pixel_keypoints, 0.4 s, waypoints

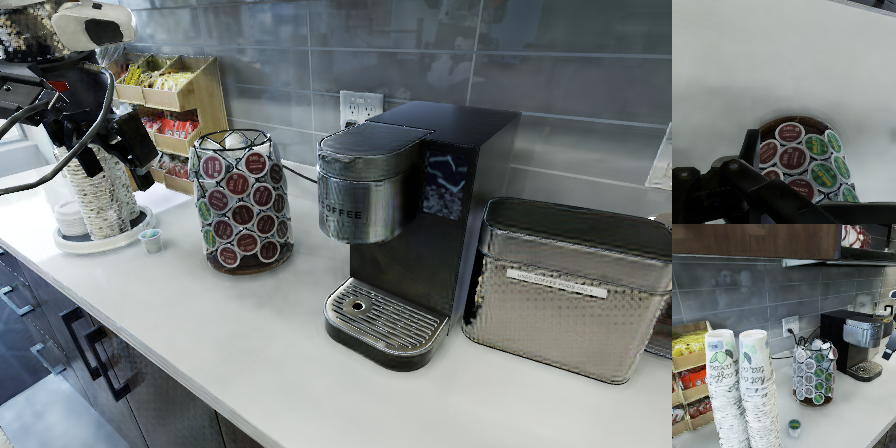R -288 -58 502, 4 73 68, -93 -23 30, 88. Camera 474, -2 -88 -48

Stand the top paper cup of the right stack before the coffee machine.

R210310564296401643226378574
